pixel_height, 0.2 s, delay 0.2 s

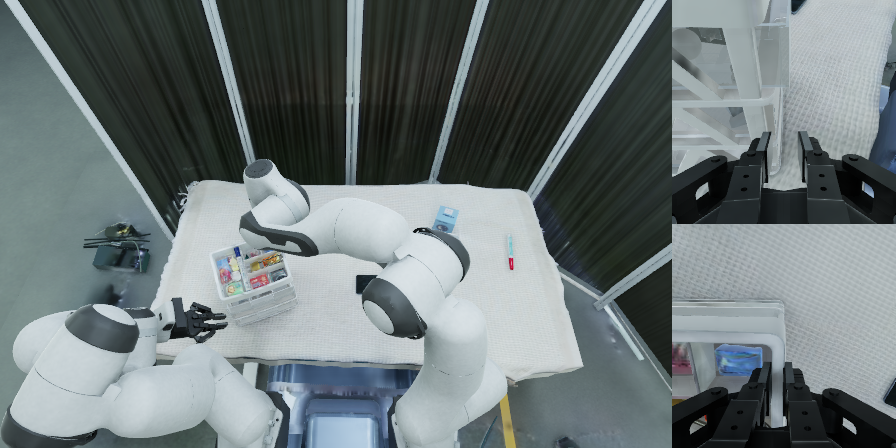R -194 1001 621, 0 100 1, 93 0 36, 8. L -375 1136 417, 77 57 29, 35 0 -94, 20. Camera 1243, -1 83 56, 100 2 0

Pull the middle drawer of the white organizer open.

R278241241499500500492 L226320107500499500500
